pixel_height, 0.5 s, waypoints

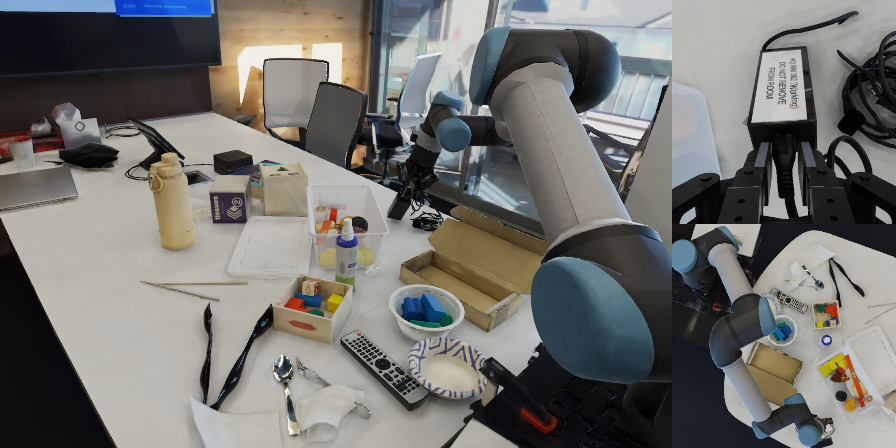R 228 490 1203, -25 96 15, 96 26 -9, 16. Camera 618, 1 45 89, 100 -3 0

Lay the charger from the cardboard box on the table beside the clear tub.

R400219058501500500484
